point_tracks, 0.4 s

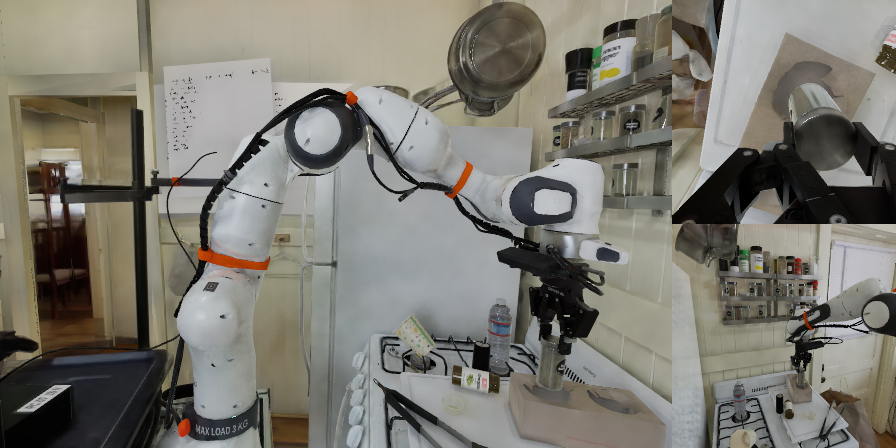R 421 229 638, -5 99 11, -12 -11 99, 44. Camera 522, 3 -99 -10
0: (562.1, 281.9, 0.625)
1: (568.0, 350.8, 0.606)
2: (542.2, 335.2, 0.669)

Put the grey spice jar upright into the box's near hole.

0: (561.1, 308.9, 0.632)
1: (559.3, 371.8, 0.633)
2: (549.8, 365.2, 0.656)
